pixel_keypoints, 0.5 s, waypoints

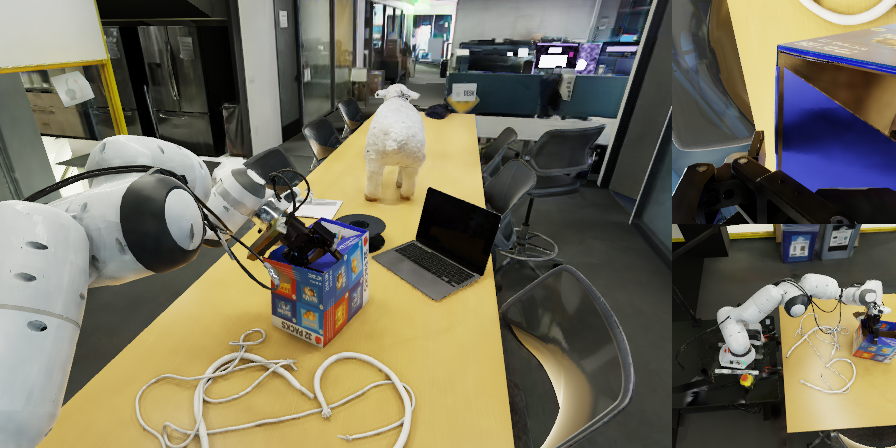R -14 105 956, 72 68 14, -60 51 62, 88. Camera 706, -1 -90 -44

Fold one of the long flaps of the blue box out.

R457516507507548505483578507
